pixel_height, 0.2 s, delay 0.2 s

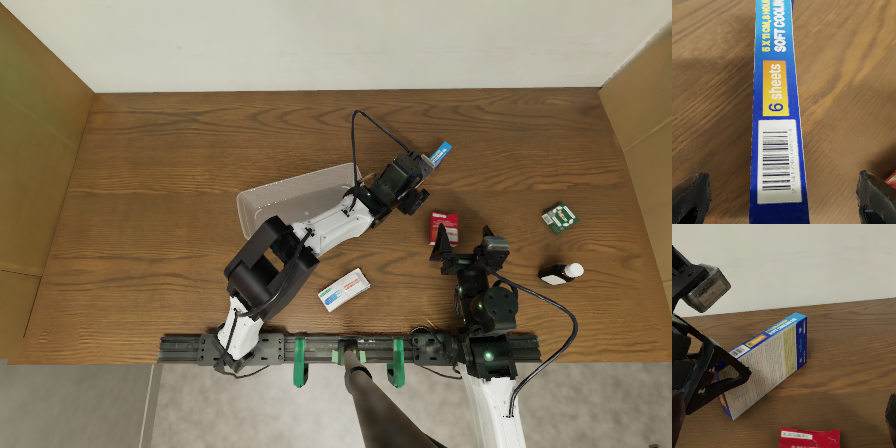R 266 658 202, 0 10 99, 99 11 -1, 94. L 182 739 351, 55 65 53, 70 0 -72, 66. Camera 838, -1 95 32, 100 1 0

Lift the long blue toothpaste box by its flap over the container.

R464231180 L416181063499497501499
